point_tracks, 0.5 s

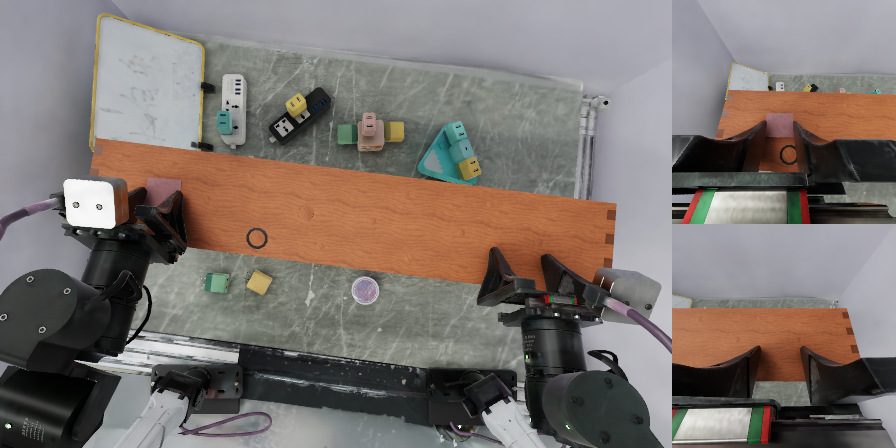R 241 43 466, 10 -91 41, 99 11 0, 66. L -231 -36 467, 5 -90 43, 100 8 4, 44. Camera 853, 1 -7 -100
0: (534.6, 355.6, 0.417)
1: (489.9, 253.5, 0.466)
2: (556.3, 260.7, 0.466)
10: (129.3, 286.5, 0.415)
11: (182.1, 197.7, 0.468)
12: (131.7, 193.8, 0.465)

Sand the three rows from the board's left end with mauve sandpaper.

0: (528.2, 355.4, 0.434)
1: (482.6, 260.5, 0.496)
2: (547.6, 266.8, 0.490)
10: (95.3, 279.7, 0.443)
11: (148.3, 204.1, 0.513)
12: (112.8, 200.9, 0.510)
